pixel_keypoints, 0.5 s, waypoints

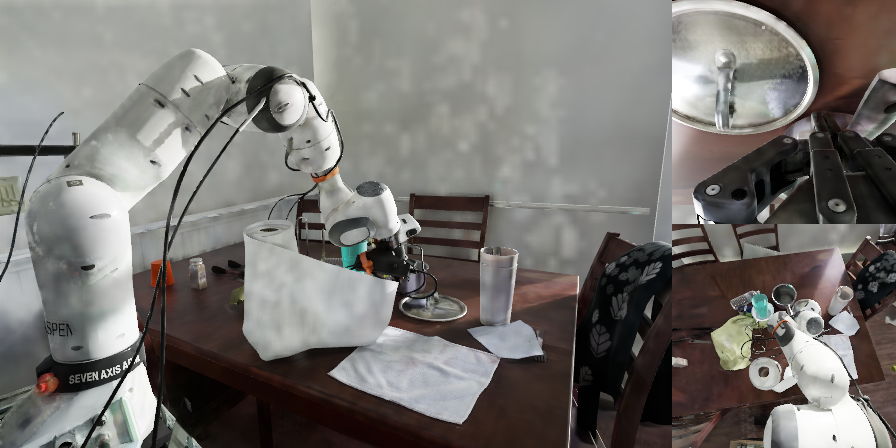R 182 162 1127, 29 72 63, -87 -7 48, 0. Camera 478, -3 -98 -20

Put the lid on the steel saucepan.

R584543483603589469583584491
